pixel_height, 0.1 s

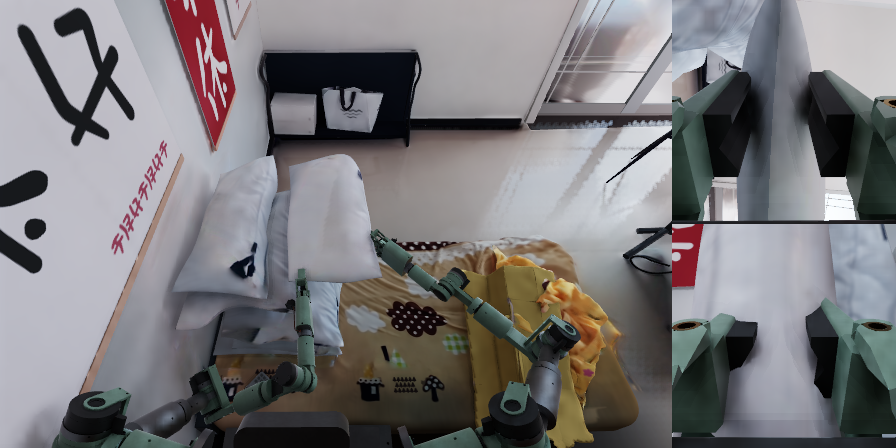R 103 982 805, -69 -2 72, -1 100 2, 16. L -108 991 629, -10 3 99, -9 -100 2, 25. Camera 1609, 0 76 65, 100 0 0

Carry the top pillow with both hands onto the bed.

R364233628500499501484 L303277619500500500475
